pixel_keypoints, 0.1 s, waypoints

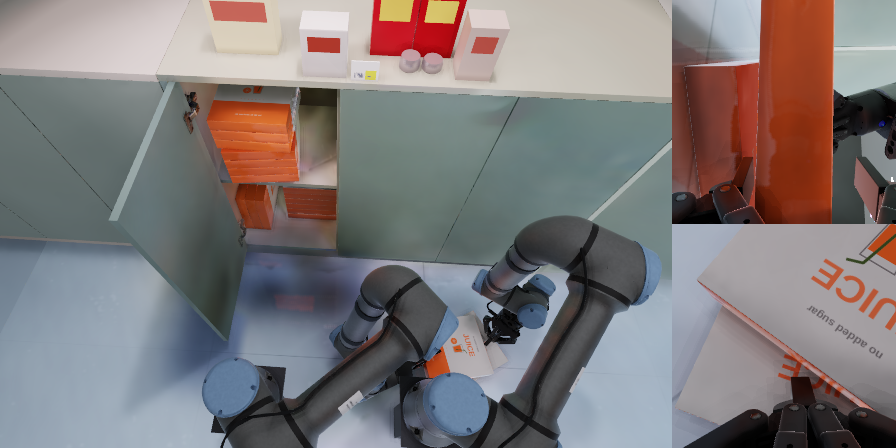R 540 420 1377, -35 76 55, -73 -59 35, 0. L 343 445 1338, 90 -30 30, 10 -55 -83, 70. Camera 1454, 0 -52 -86

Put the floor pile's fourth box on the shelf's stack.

R671644500653677501650675498 L569713500601689514597695486
